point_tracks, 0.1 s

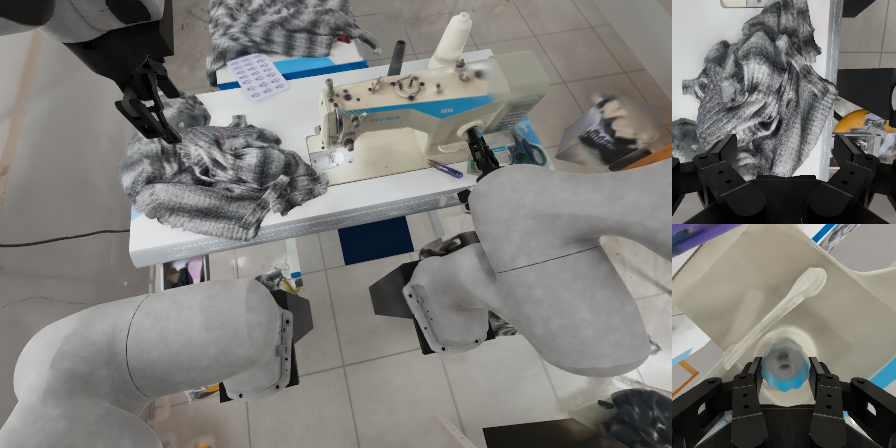R 357 -221 653, -19 -93 31, -72 -9 -69, 40. L -265 -176 418, 0 29 96, 21 94 -29, 85. Camera 660, 0 -32 -95
0: (494.1, 178.5, 0.616)
1: (479.8, 141.0, 0.674)
2: (471.8, 133.6, 0.633)
10: (112.0, 45.4, 0.303)
11: (174.2, 143.1, 0.403)
12: (172.5, 90.6, 0.433)

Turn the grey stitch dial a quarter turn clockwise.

0: (494.3, 178.1, 0.618)
1: (479.7, 142.1, 0.683)
2: (471.8, 131.9, 0.628)
